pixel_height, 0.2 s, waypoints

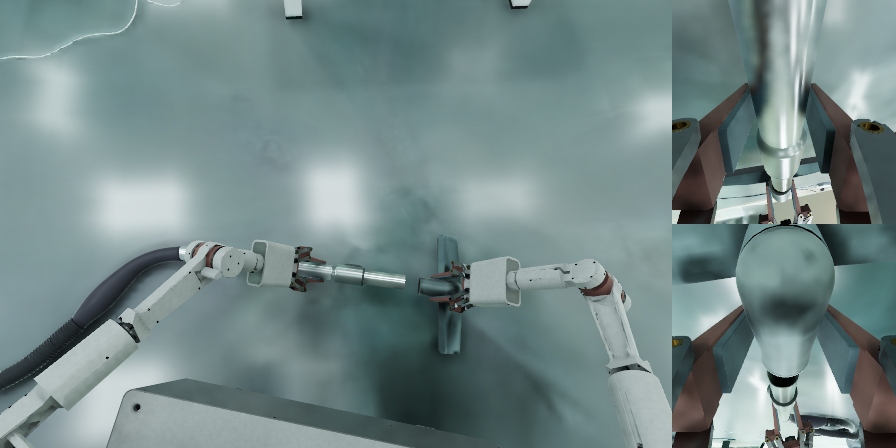R 241 850 129, -48 87 6, -15 -1 -99, 40. L -24 868 171, 59 81 8, 13 -19 97, 33. Base. Camera 934, 2 95 31, 100 -2 0

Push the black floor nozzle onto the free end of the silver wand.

R437288084500500500460 L318270065500500500467
